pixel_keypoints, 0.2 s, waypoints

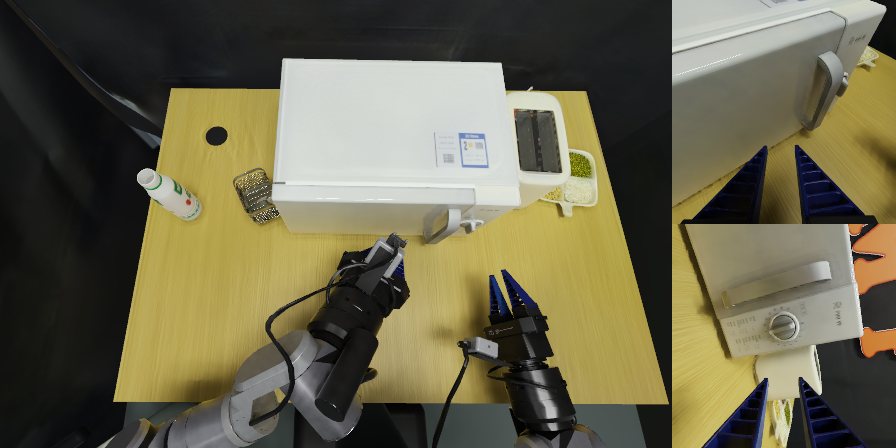R 313 103 601, -18 -89 42, 23 -45 -86, 32. L 104 47 575, 49 -54 68, 83 52 -19, 30. Camera 750, 0 -28 -96

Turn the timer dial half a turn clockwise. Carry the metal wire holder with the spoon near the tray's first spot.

R685670497653579498664568504 L501612473534545494512532489
